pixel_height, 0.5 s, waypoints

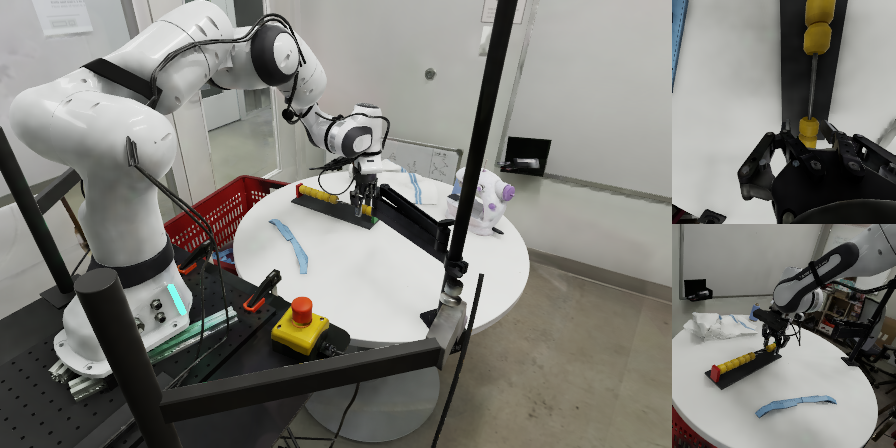R 91 646 1094, 0 100 0, 57 0 82, 56. Camera 687, 0 54 84, 100 0 0

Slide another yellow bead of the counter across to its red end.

R363209043500500500499
